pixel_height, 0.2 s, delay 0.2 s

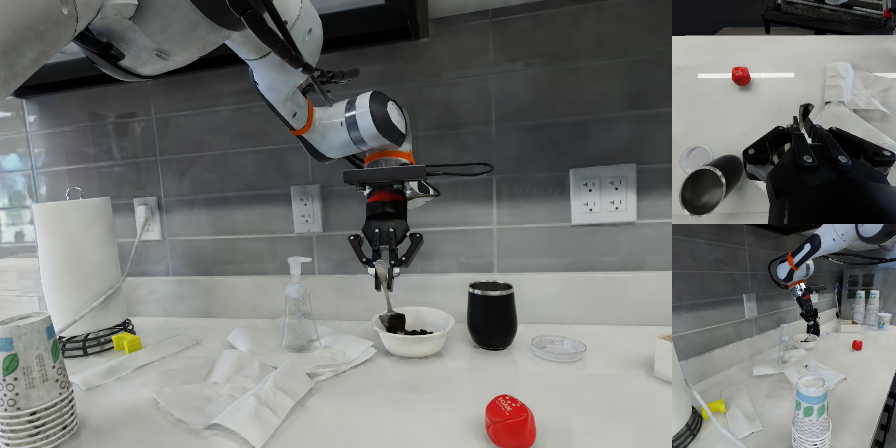R 68 177 660, -14 86 -49, -96 0 27, 13. Camera 328, -1 11 99, 100 7 0

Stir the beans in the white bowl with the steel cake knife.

R385285148500500500487
